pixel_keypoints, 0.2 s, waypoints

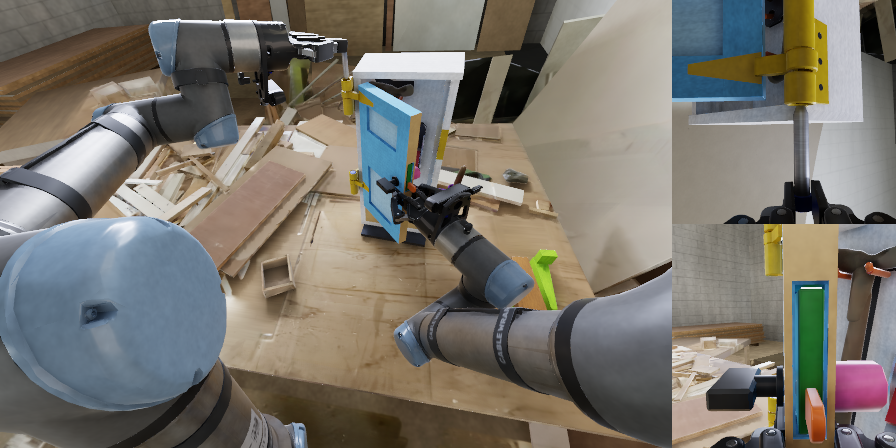R 145 -87 642, -46 -63 63, 88 -41 23, 25. L 7 -356 549, 89 -26 38, -45 -63 63, 15. Camera 734, -10 -67 -74

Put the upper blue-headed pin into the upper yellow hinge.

R596492500558447505565442496 L448251523501246513506250530
